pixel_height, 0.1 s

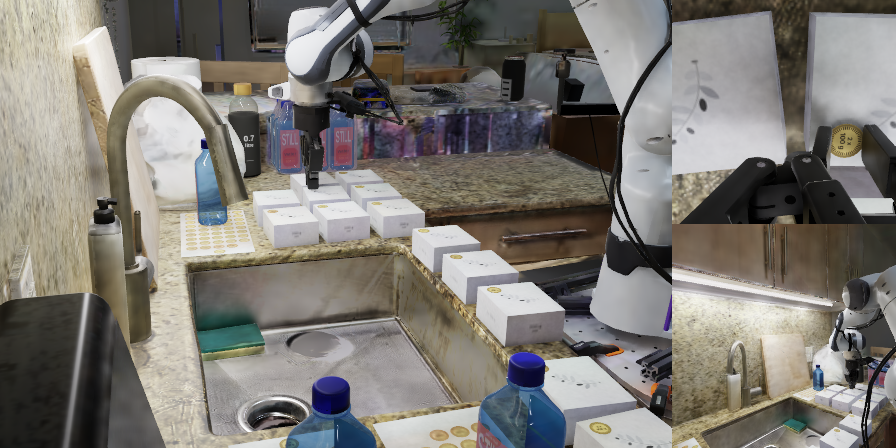R -49 397 1451, 0 100 0, 21 0 -98, 18. Camera 459, 0 32 95, 100 0 0

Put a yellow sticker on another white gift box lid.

R311182061499500500490
